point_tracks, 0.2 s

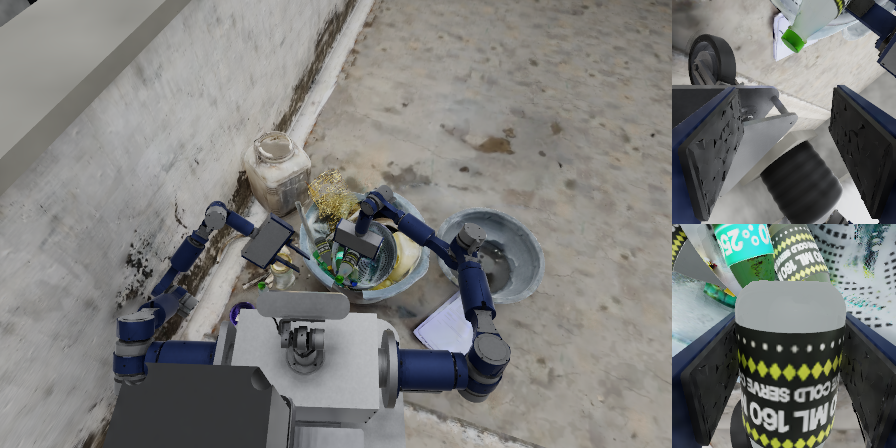R 55 124 1374, -13 57 81, 89 42 -15, 45. L -111 121 1226, 75 53 39, 62 -76 -17, 45. Camera 1554, 2 -53 -85
0: (357.5, 240.8, 1.277)
1: (343.2, 254.8, 1.379)
2: (359.7, 262.8, 1.369)
10: (270.0, 242.9, 1.180)
11: (307.3, 254.6, 1.221)
12: (294.9, 269.9, 1.231)

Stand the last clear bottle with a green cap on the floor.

0: (357.4, 247.5, 1.275)
1: (342.5, 264.8, 1.366)
2: (354.5, 274.2, 1.349)
10: (270.0, 242.9, 1.180)
11: (307.3, 254.6, 1.220)
12: (294.8, 270.0, 1.231)
